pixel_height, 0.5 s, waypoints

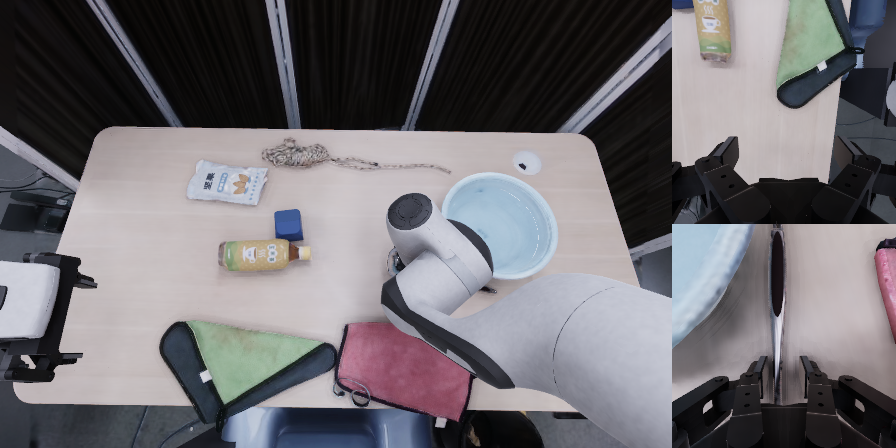R 225 771 179, 34 94 -9, -26 0 -97, 29. L -344 475 49, -1 100 2, 4 2 -100, 85. Camera 793, 0 93 37, 100 -1 0

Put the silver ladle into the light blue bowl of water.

R431275023500500501493
